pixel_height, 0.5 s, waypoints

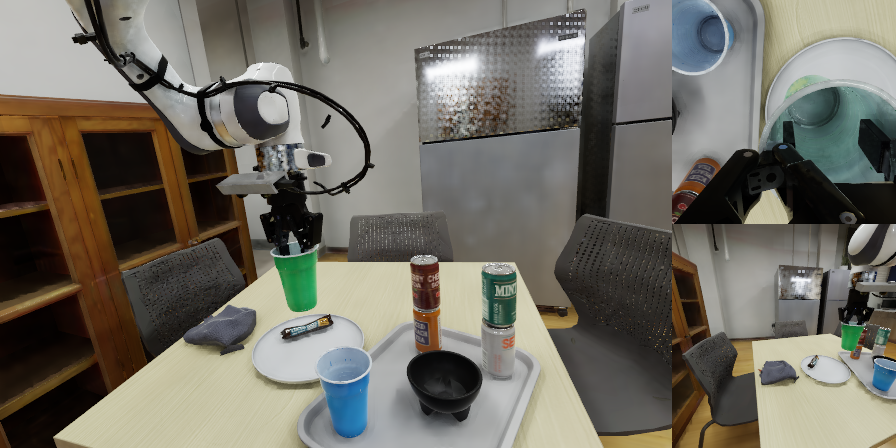R -102 207 605, -1 100 -2, -82 0 57, 51. Camera 464, -3 23 97, 99 12 0

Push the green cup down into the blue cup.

R331291248500496499500
